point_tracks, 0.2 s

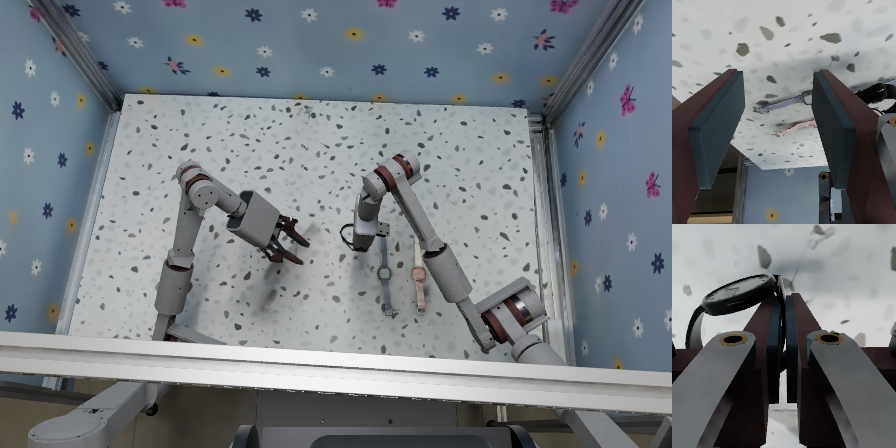R 50 46 1186, -4 35 94, -7 93 -35, 2. L -78 59 1133, 55 45 70, 31 -89 34, 34. Camera 1212, 0 -36 -93
0: (363.5, 226.0, 1.074)
1: (358.8, 239.7, 1.190)
2: (358.3, 249.1, 1.183)
10: (263.6, 226.2, 1.048)
11: (303.7, 240.1, 1.142)
12: (295.3, 263.2, 1.124)

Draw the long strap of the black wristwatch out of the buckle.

0: (377.7, 246.4, 1.061)
1: (368.5, 259.5, 1.176)
2: (369.3, 268.2, 1.169)
10: (281.6, 227.1, 1.051)
11: (320.4, 240.4, 1.145)
12: (312.1, 264.0, 1.126)
